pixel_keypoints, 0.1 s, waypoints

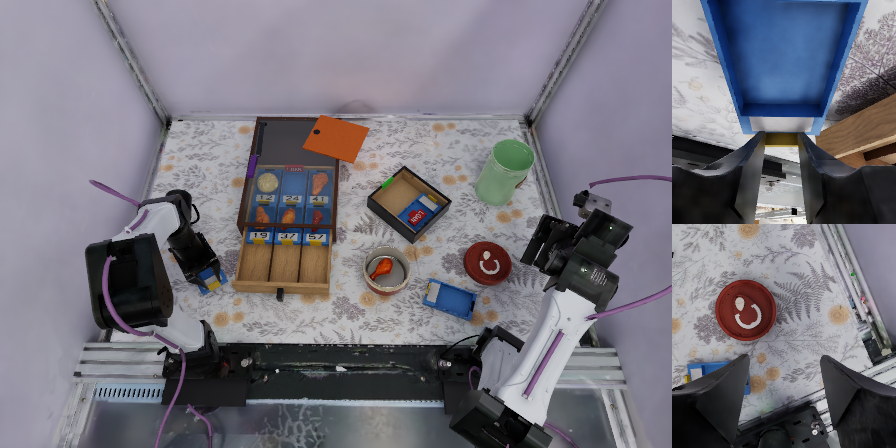R 427 67 814, 32 -20 93, 90 37 -23, 64. L -306 135 986, 7 56 83, 82 -50 27, 29. Camera 966, -2 -49 -87

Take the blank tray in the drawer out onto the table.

R723578500688537501733562499 L357548517378578513371585521
